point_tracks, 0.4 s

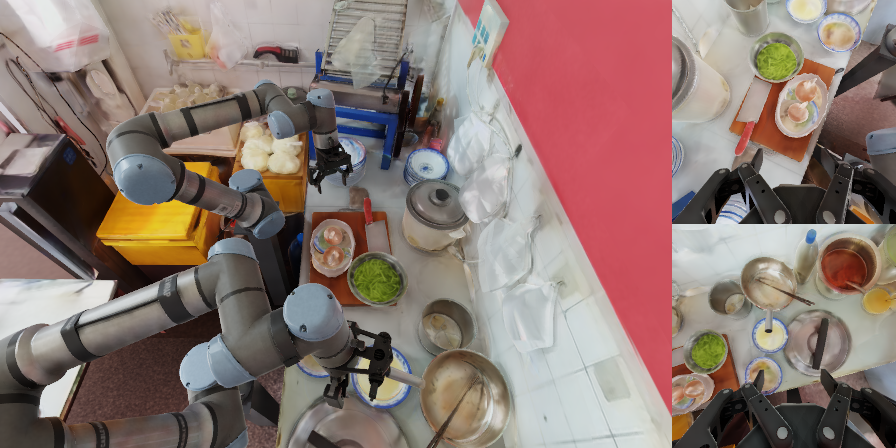R 29 305 693, 20 61 76, -27 78 -56, 87. L -12 -119 1137, 10 76 65, -92 32 -23, 88. Camera 1091, 0 -58 -81
0: (338.9, 353.6, 0.601)
1: (356.2, 346.6, 0.723)
2: (343.4, 400.1, 0.663)
10: (328.4, 157.5, 1.059)
11: (317.6, 193.6, 1.124)
12: (346.9, 184.2, 1.149)

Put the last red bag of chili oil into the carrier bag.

done
